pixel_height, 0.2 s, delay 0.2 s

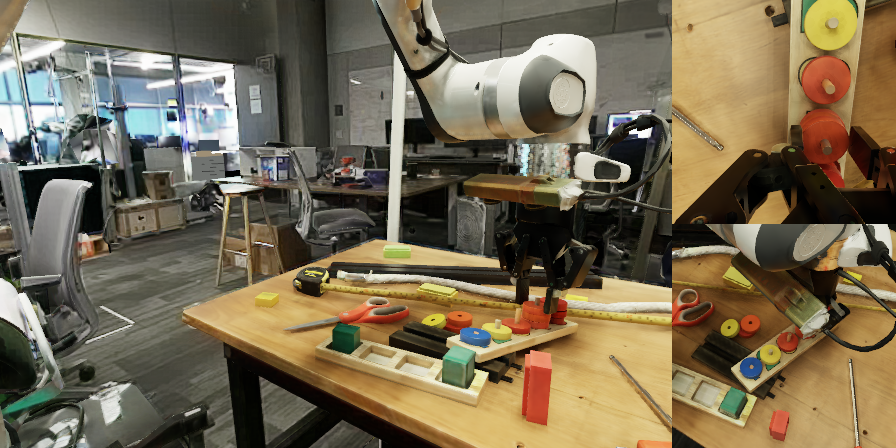R 274 242 555, -6 100 -8, -52 3 85, 35. Camera 298, -1 22 98, 100 3 0

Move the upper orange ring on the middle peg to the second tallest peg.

R536301057500500500523
